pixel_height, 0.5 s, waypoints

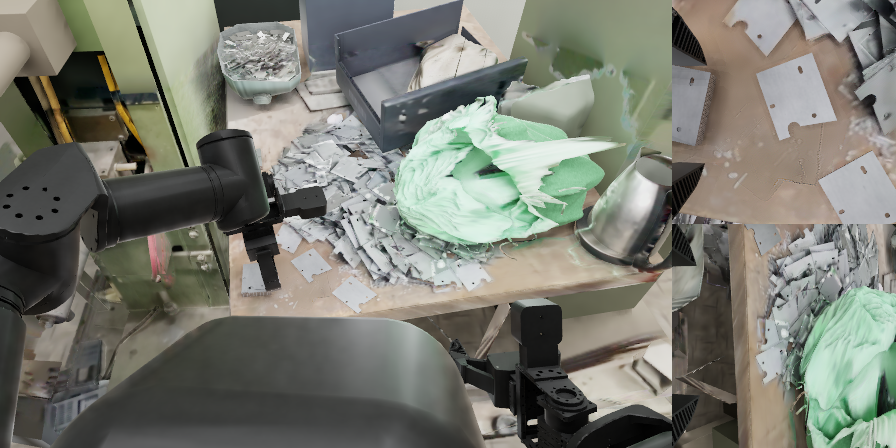R 219 668 350, -8 60 79, 99 -1 11, 94. L -139 753 539, 4 100 4, 27 3 -96, 78. Camera 787, -1 75 66, 100 2 0

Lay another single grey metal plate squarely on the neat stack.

L348283030507448482501
